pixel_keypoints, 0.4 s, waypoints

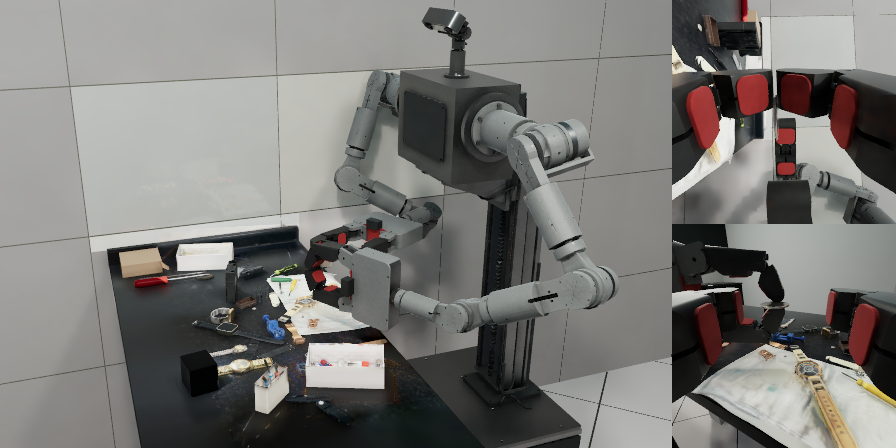R -7 75 1903, -68 26 -69, -74 -22 64, 106. L -76 100 1849, -74 -24 63, 4 -95 -31, 1. Camera 870, 0 -94 -34

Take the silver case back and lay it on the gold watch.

R527525501515551501480534501 L501575504468551505468559504
